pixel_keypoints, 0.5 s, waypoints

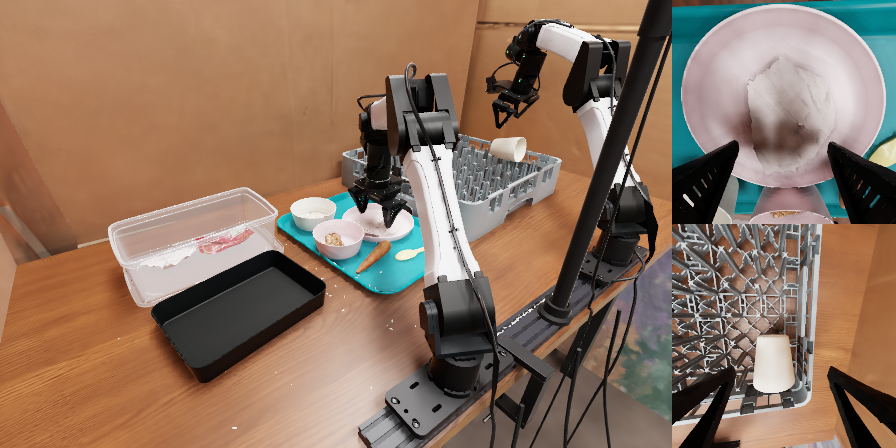R 531 -322 1081, -1 70 71, 77 -45 45, 93. L 100 -20 896, 0 86 52, 64 39 -66, 92. Camera 475, -1 -87 -50

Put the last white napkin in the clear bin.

R686286500660354498682335502 L541439509555518500523491509
